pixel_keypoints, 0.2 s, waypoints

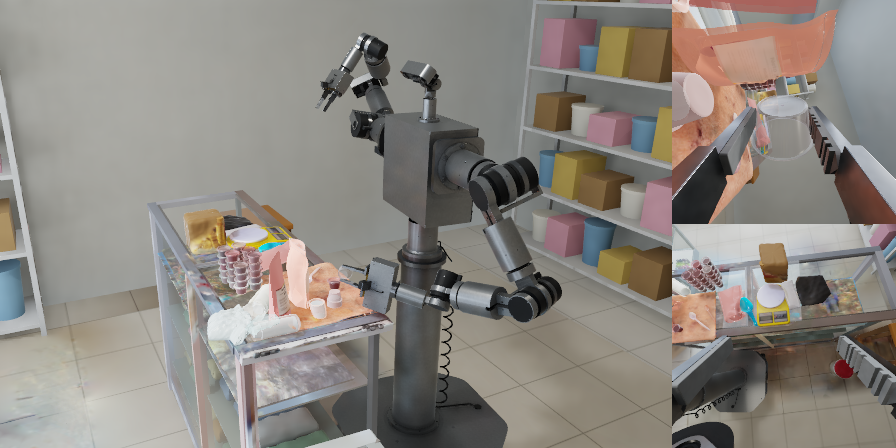R -53 -446 2370, -54 84 8, -34 -30 89, 78. L 28 148 1843, -90 -27 35, 17 -94 -29, 36. Camera 877, 0 -94 -34

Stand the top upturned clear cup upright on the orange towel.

R503286500490328500482323500 L552592506514566497514583504
